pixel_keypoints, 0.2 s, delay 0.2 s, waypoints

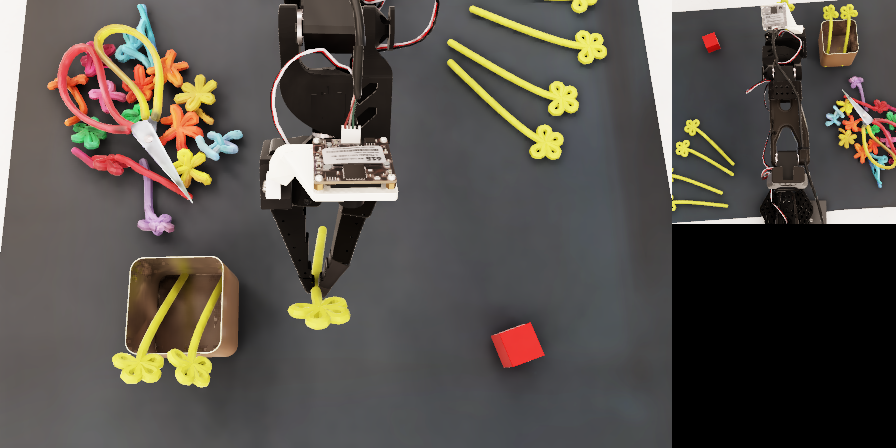R -1 34 399, -2 93 36, -100 0 -6, 3. Camera 561, 0 -24 -97

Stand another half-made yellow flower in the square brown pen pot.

R439319479430617435400611435
